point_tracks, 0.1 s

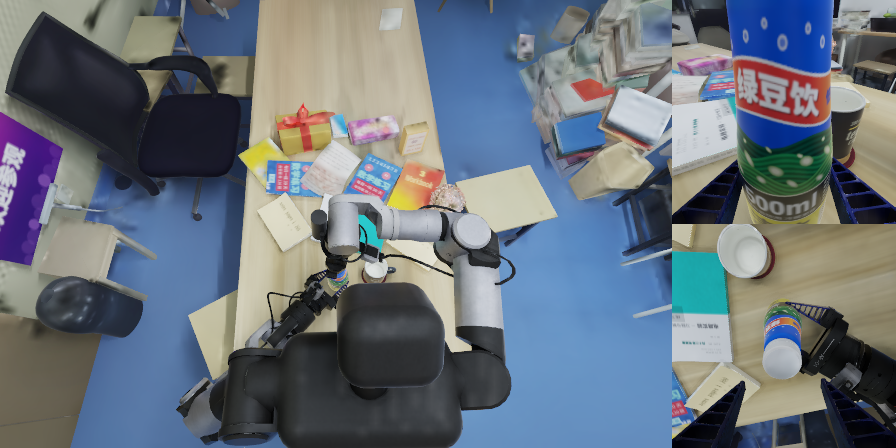R 1 107 1025, 2 39 92, -21 90 -38, 69. L 10 173 1187, 67 -62 41, 74 61 -28, 68. Camera 1261, -2 -39 -92
0: (335.6, 247.7, 0.915)
1: (339.6, 246.9, 1.042)
2: (333.1, 276.3, 1.009)
10: (314.0, 301.8, 1.138)
11: (348.9, 284.8, 1.175)
12: (329.3, 267.6, 1.199)

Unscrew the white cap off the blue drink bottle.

0: (336.0, 249.6, 0.932)
1: (339.6, 250.1, 1.058)
2: (333.9, 276.0, 1.028)
10: (313.9, 301.8, 1.138)
11: (344.3, 280.9, 1.180)
12: (333.6, 271.4, 1.193)
